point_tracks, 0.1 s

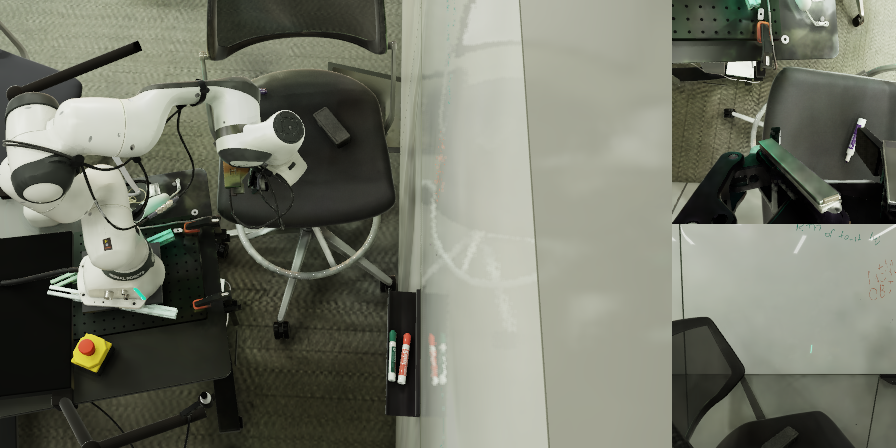R -203 -125 1974, -31 21 93, -8 -98 19, 63. Camera 1982, 0 -44 -90
0: (263.4, 158.1, 1.863)
1: (252.9, 188.8, 1.966)
2: (250.7, 155.5, 1.982)

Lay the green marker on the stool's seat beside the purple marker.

0: (279.2, 180.8, 1.842)
1: (269.4, 201.1, 1.952)
2: (272.6, 184.6, 1.961)
